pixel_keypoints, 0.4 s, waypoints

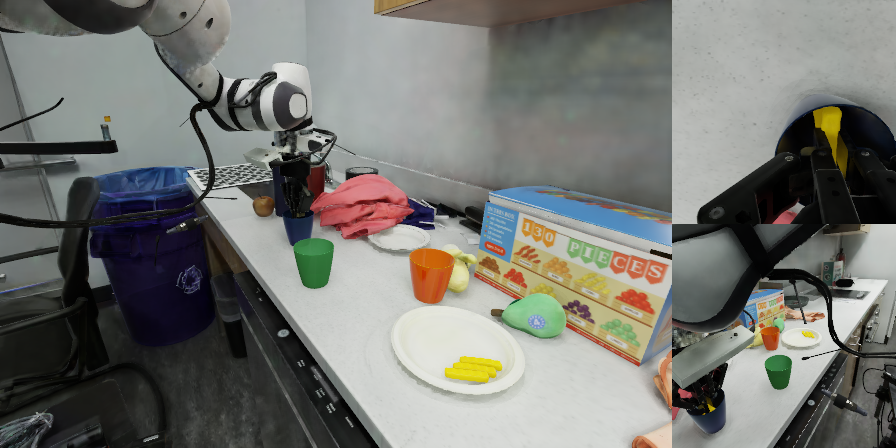R -94 -10 835, 1 93 36, -54 -30 79, 11. Camera 357, -1 -93 -37

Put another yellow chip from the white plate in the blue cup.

R460424500465497506461493496
